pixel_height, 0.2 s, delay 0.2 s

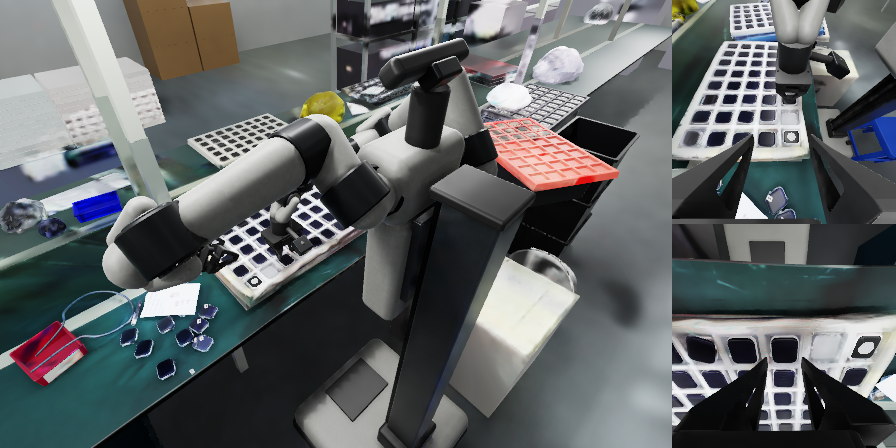R -150 708 713, 0 100 1, -72 0 -69, 41. L -274 607 621, 60 57 56, 69 0 -73, 67. Camera 791, 0 64 77, 100 0 0

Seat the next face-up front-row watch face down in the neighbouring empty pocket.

R286254078499499500499 L227249186500500499501
